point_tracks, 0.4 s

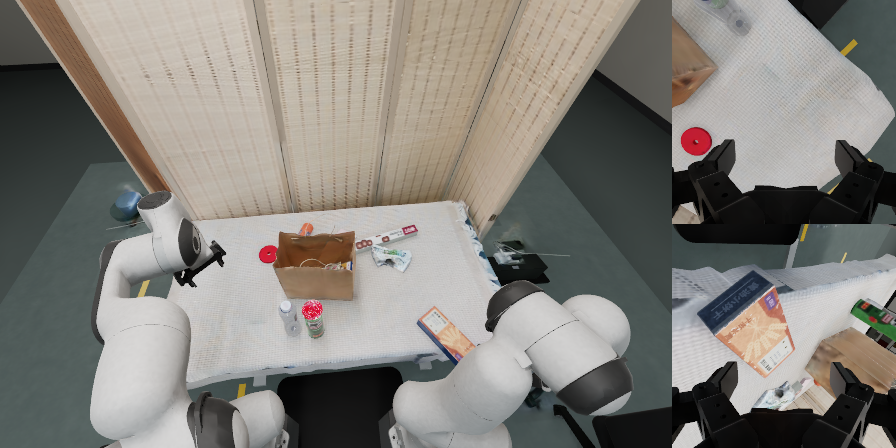R 493 405 983, -73 8 68, -69 -19 -70, 80. L -387 151 894, 1 62 78, -68 58 -45, 85. Camera 1165, -1 -62 -79
0: (527.1, 354.2, 0.901)
1: (489.7, 344.8, 1.018)
2: (479.7, 348.0, 0.948)
10: (192.2, 252.3, 0.800)
11: (192.0, 285.8, 0.871)
12: (222.5, 263.1, 0.918)

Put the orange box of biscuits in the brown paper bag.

0: (524.1, 382.8, 0.916)
1: (487.0, 365.6, 1.034)
2: (482.4, 355.7, 0.972)
10: (192.2, 252.3, 0.800)
11: (192.1, 285.8, 0.871)
12: (222.6, 263.1, 0.918)
